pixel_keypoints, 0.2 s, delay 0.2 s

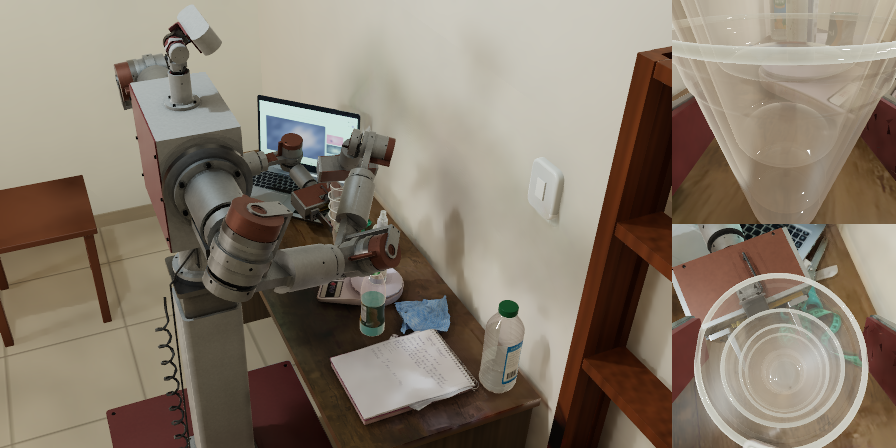R 19 -115 2146, -8 27 96, 99 -7 10, 74. L 14 -3 2230, 52 61 -59, -85 30 -44, 68. Camera 1335, 0 -83 -56

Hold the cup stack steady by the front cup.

R511417501489440500525437501 L484461500493504501517493499
